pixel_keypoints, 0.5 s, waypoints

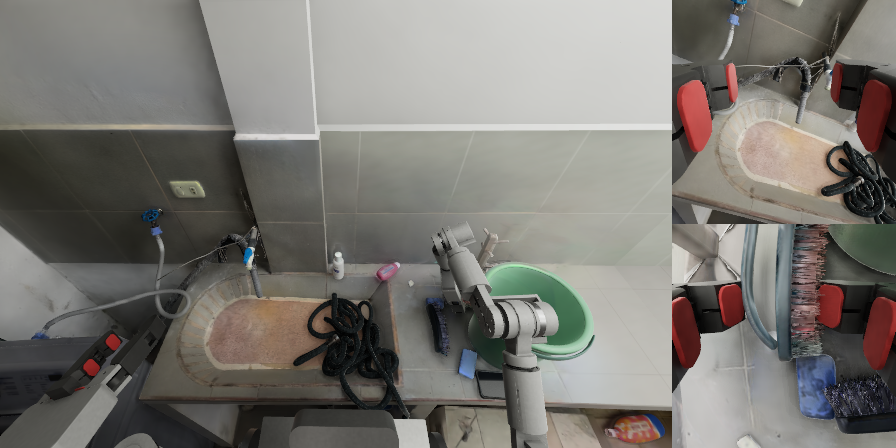R 504 294 1203, 44 53 72, -15 84 -53, 50. L -487 261 706, 1 -41 91, 95 -30 -14, 106. Camera 1109, -2 -70 -71

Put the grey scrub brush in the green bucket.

R618571466621579468622600473 L263726502322652502278671502
